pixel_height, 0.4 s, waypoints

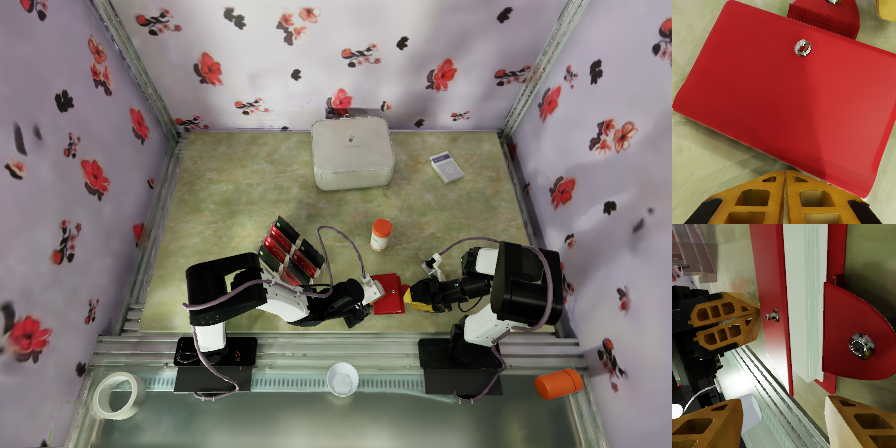R 195 931 305, -85 51 -7, 52 86 -2, 40. L 85 965 315, 65 69 32, 44 0 -90, 0. Camera 977, 0 87 50, 100 0 0

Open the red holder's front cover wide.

R412302040504499498499 L369299015502494499500
